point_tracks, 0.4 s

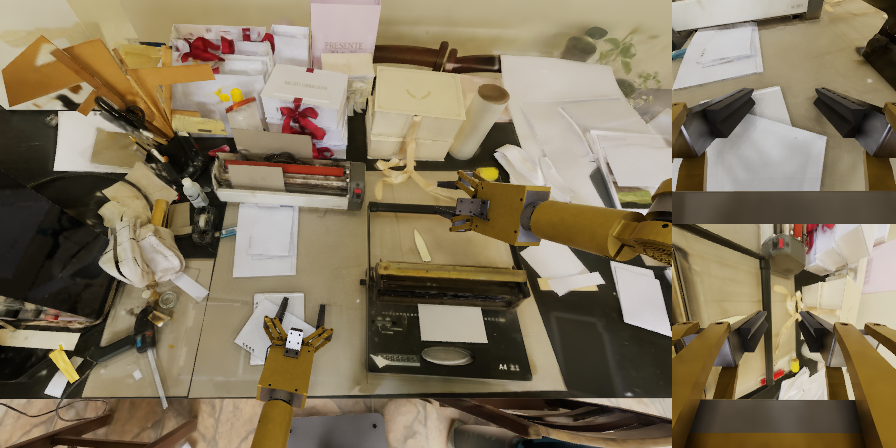R 224 -55 604, -19 -20 96, 6 -98 -19, 43. L -75 190 677, 7 -43 90, 98 20 2, 75. Camera 703, 4 -48 -88
0: (481.3, 205.9, 0.489)
1: (440.9, 212.6, 0.610)
2: (444.7, 182.8, 0.598)
10: (293.8, 346.1, 0.569)
11: (323.7, 308.6, 0.678)
12: (284.3, 300.8, 0.676)

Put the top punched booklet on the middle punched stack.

0: (481.3, 205.9, 0.489)
1: (440.8, 213.1, 0.610)
2: (444.8, 182.4, 0.598)
10: (294.0, 346.6, 0.572)
11: (323.9, 309.0, 0.681)
12: (284.4, 301.4, 0.679)
